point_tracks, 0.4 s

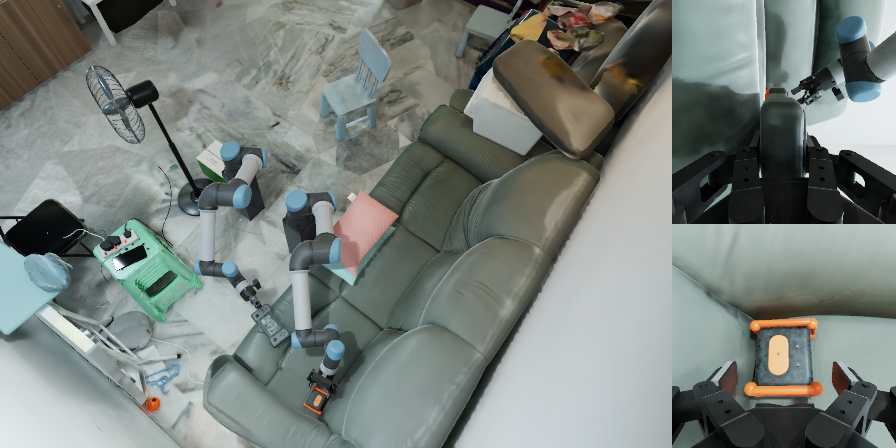R -77 775 2110, -27 83 49, -89 -42 21, 85. L -371 452 2335, 66 67 -34, 0 -45 -89, 31. Camera 2771, 0 -45 -89
0: (326.2, 374.1, 2.052)
1: (329.4, 397.0, 2.099)
2: (309.5, 385.8, 2.121)
10: (249.6, 295.2, 2.376)
11: (262.8, 310.7, 2.312)
12: (264.3, 313.5, 2.358)

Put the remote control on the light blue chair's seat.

0: (326.6, 374.6, 2.057)
1: (330.0, 397.4, 2.105)
2: (310.1, 386.4, 2.127)
10: (249.6, 295.2, 2.376)
11: (263.3, 311.6, 2.326)
12: (263.8, 312.7, 2.344)
